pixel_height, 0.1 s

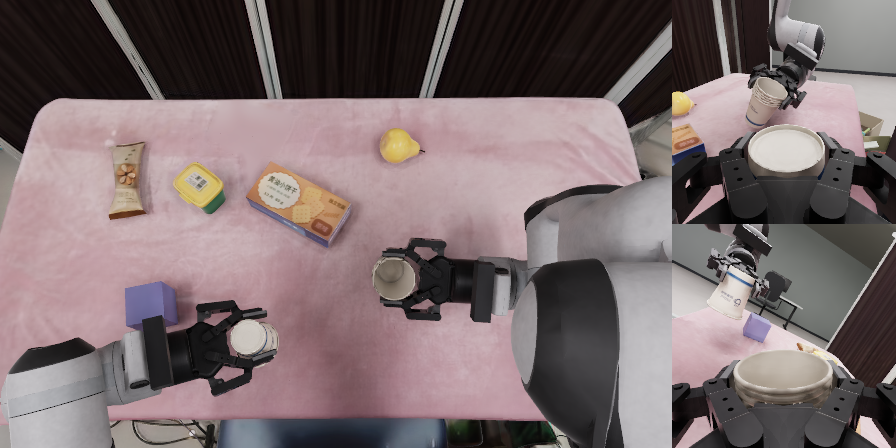R 80 716 189, -100 3 7, 5 -47 88, 72. L -122 681 88, 93 22 28, 29 -2 -96, 54. Camera 839, -1 93 37, 100 1 0

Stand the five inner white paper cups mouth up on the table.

R388280105453500506499 L266332094503499500500
